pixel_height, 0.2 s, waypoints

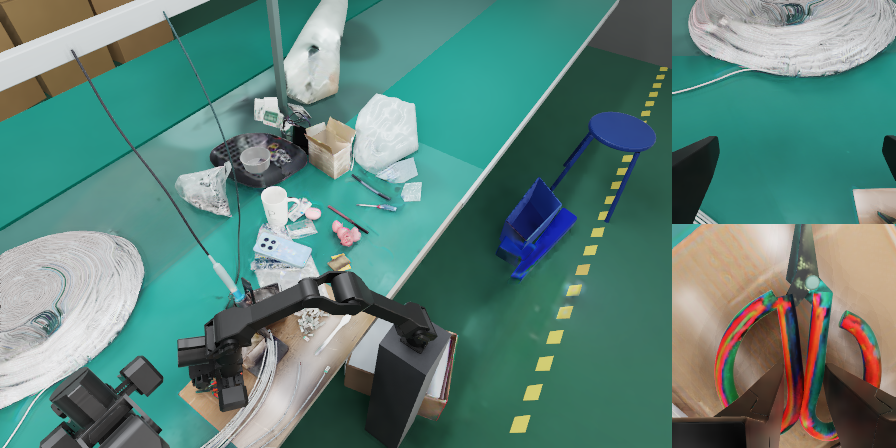R -259 1030 396, -18 98 -6, -30 0 95, 17. L -421 778 266, -61 64 47, 61 0 79, 86. Camera 1052, 0 75 66, 100 0 0

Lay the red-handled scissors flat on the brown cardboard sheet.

R230382012500500500514 L099399274
